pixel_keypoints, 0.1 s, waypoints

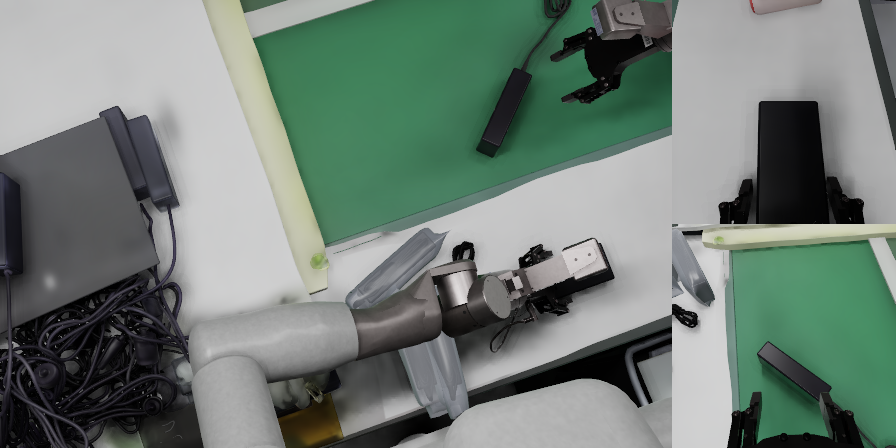R 329 -211 1194, -66 29 69, -19 -96 22, 56. L 336 84 1289, 64 -5 77, 33 92 -21, 69. Camera 1255, 0 -22 -97

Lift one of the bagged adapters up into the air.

R805224499735314500722245499 L686582441736613445710525446
